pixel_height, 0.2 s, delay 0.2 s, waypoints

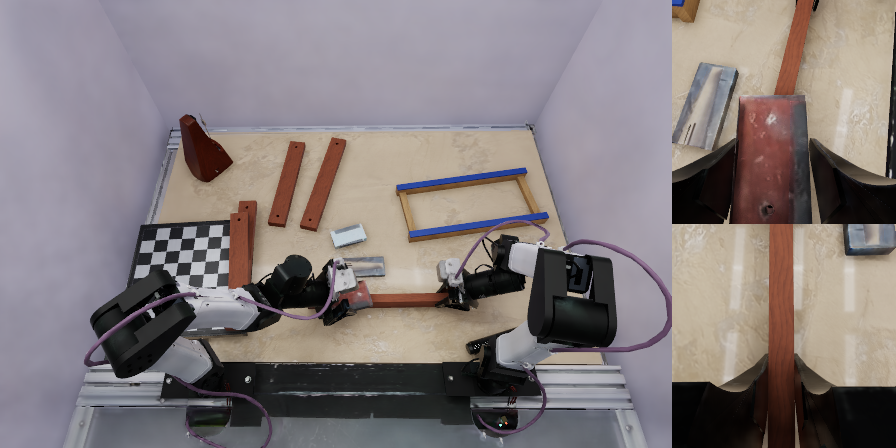R 214 932 337, -83 55 1, -1 -3 100, 20. L 3 899 333, 86 45 22, 23 3 -97, 63. Camera 963, -3 86 51, 100 3 0

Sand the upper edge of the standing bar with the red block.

R438299031500500500480 L376297054498496503459
